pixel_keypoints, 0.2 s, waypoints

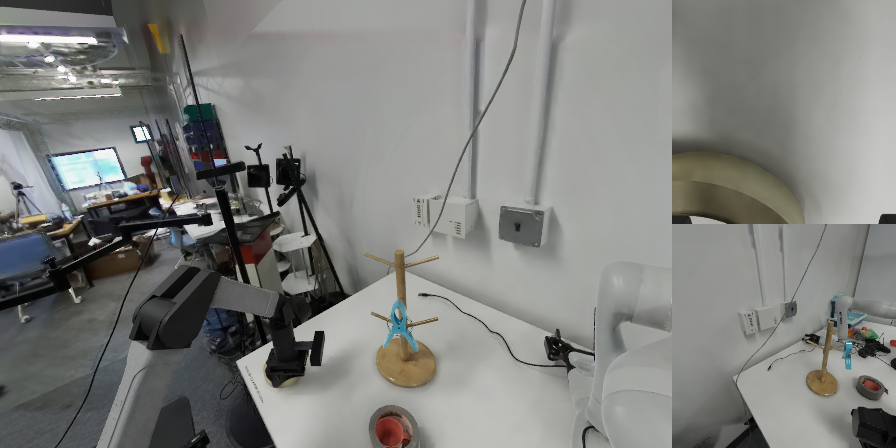R -163 426 735, 10 93 35, -8 36 -93, 29. Camera 641, -13 -93 -33

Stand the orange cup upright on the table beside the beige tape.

R432676492445710507438745479
